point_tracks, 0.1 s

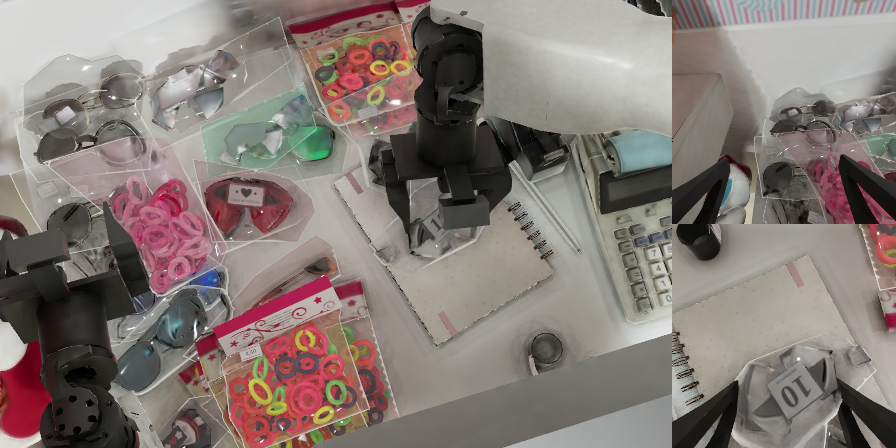R 113 -7 989, 6 73 68, -99 11 -3, 76. L -254 5 868, -28 -78 56, 96 -26 11, 89. Camera 982, 0 -26 -96
0: (446.2, 125.1, 0.907)
1: (489.4, 211.8, 0.990)
2: (398.3, 221.9, 0.987)
10: (74.7, 339.8, 0.800)
11: (117.5, 213.8, 0.874)
12: (-0.4, 244.7, 0.861)

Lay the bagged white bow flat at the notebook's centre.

0: (446.4, 125.2, 0.907)
1: (495.0, 211.2, 0.990)
2: (392.5, 222.6, 0.987)
10: (76.4, 337.9, 0.799)
11: (119.1, 211.9, 0.873)
12: (1.2, 242.8, 0.861)
